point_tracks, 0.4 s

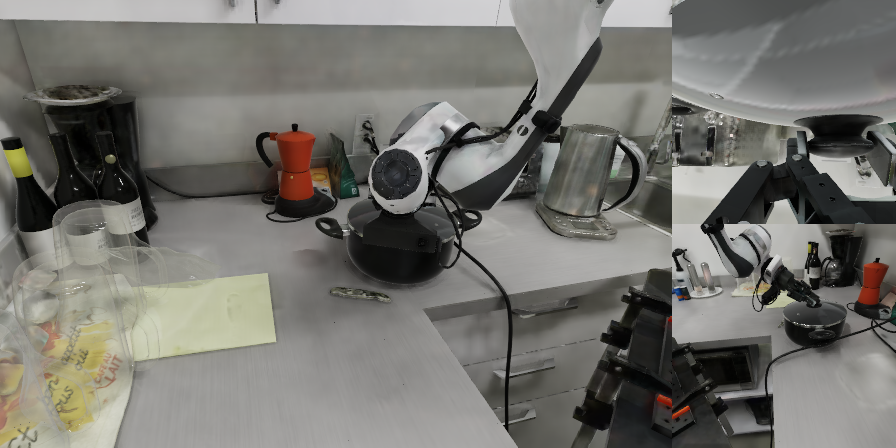R 147 -49 870, 20 6 98, -97 -13 20, 47. Camera 509, 2 -88 -47
0: (401.4, 194.1, 0.753)
1: (419.1, 203.1, 0.863)
2: (388.3, 199.4, 0.877)

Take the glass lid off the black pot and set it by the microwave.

0: (402.0, 189.3, 0.749)
1: (410.6, 198.0, 0.864)
2: (398.4, 196.5, 0.869)
